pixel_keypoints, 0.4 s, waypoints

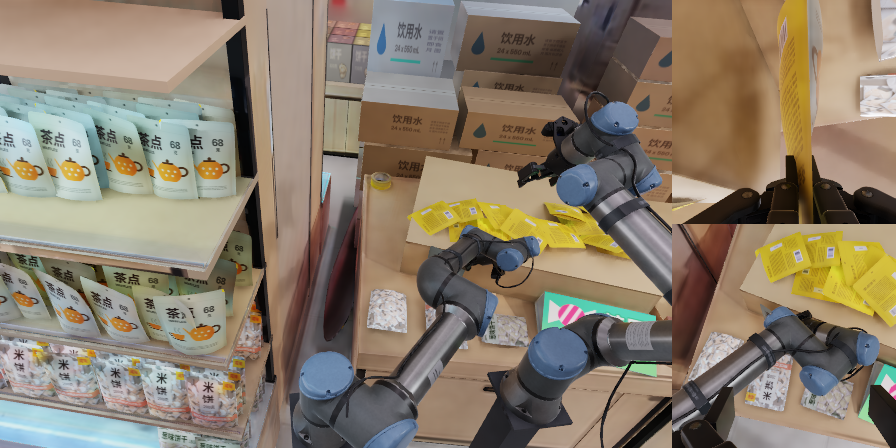R 537 -108 1160, -13 35 93, 99 -5 15, 87. L 461 148 1690, -72 23 65, -44 57 -69, 7. Camera 1165, 5 -77 -64

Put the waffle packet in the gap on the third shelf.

L629511460600528454600526451
